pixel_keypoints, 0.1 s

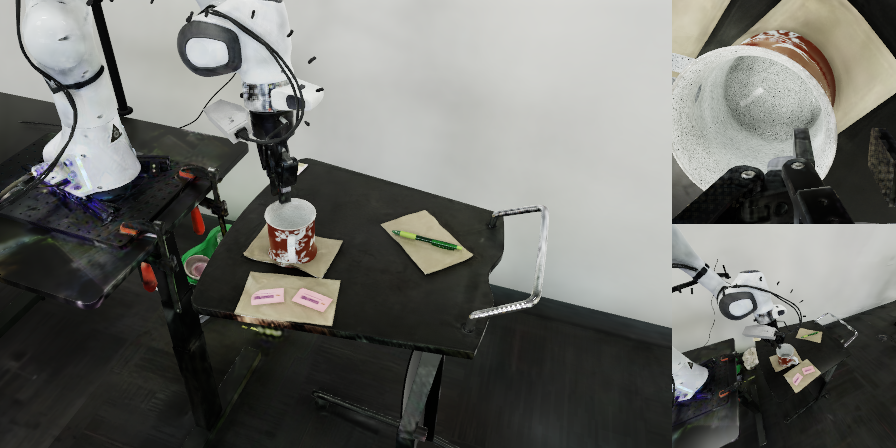R -102 -57 1027, 5 86 51, -46 -43 78, 34. Camera 705, 0 -78 -63

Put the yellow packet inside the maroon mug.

R445323538455426523440409531
